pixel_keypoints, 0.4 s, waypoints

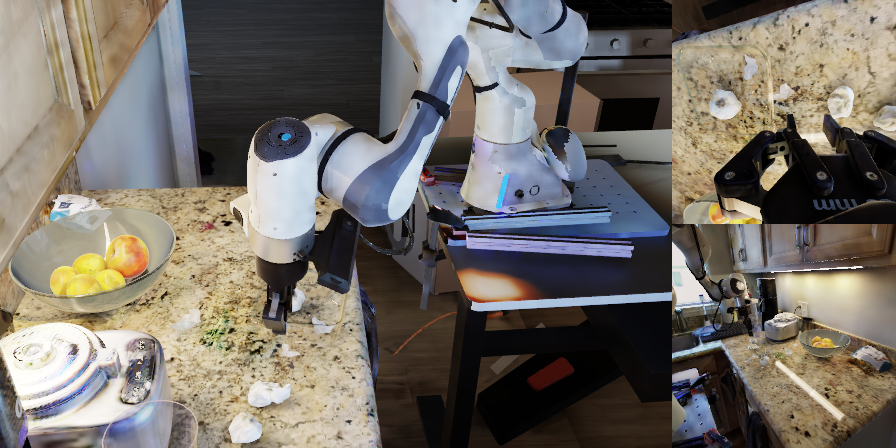R -82 141 1060, -5 70 72, -15 70 -70, 38. Camera 796, 0 -86 -51

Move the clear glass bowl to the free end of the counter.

R447521534457579529451618533
